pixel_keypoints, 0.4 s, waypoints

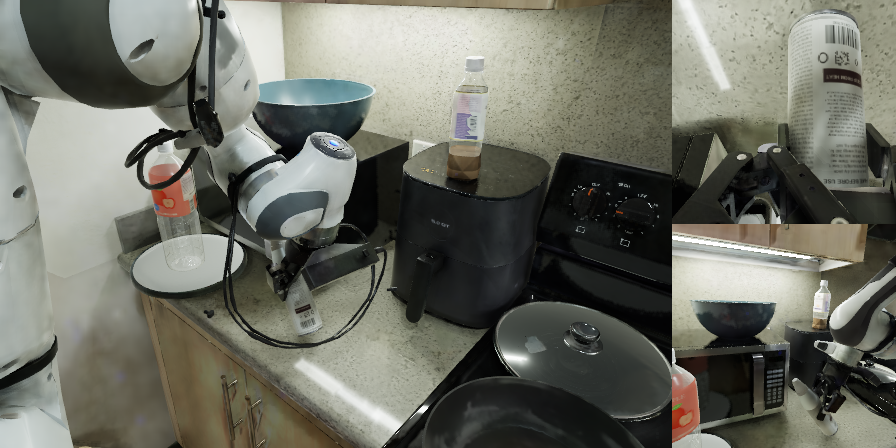R -78 125 883, -22 69 69, -80 28 -53, 54. Camera 618, 0 -89 -46

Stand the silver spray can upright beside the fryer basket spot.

R469543501457571508442580533
